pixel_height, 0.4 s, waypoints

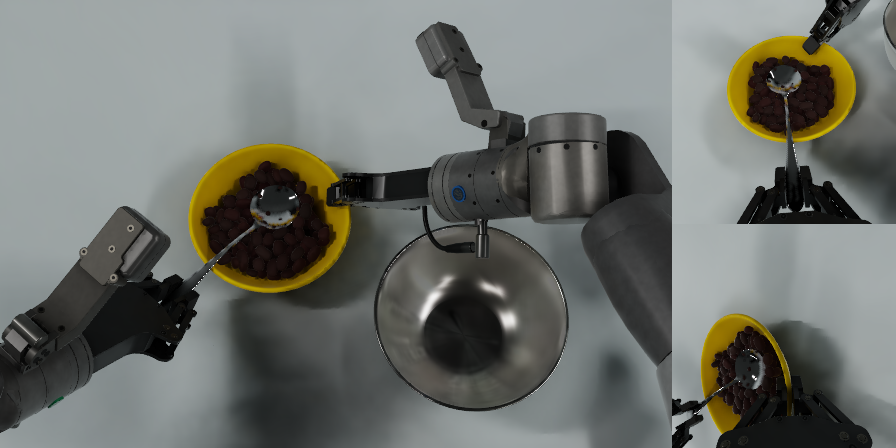R 3 860 387, -67 71 23, 74 64 21, 5. L -137 845 286, 50 66 56, 75 0 -66, 14. Camera 895, 0 92 39, 100 0 0

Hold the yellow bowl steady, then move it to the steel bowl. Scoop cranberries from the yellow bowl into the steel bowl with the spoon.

R330209040489489497495 L141278061499532507486
